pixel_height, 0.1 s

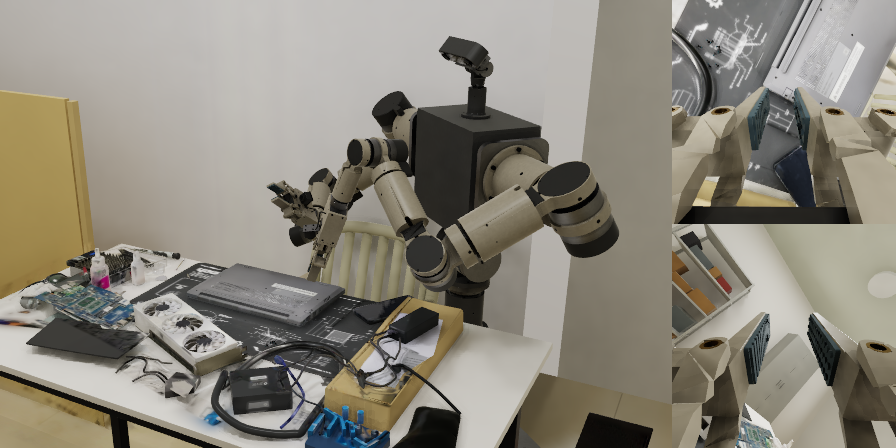R -147 575 1789, -40 -53 -74, -31 -69 66, 31. L -51 691 1586, -31 93 21, 3 -21 98, 21. Camera 831, 0 34 94, 100 0 0

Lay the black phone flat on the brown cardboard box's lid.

R307208233505477521501 L313271140500500500499
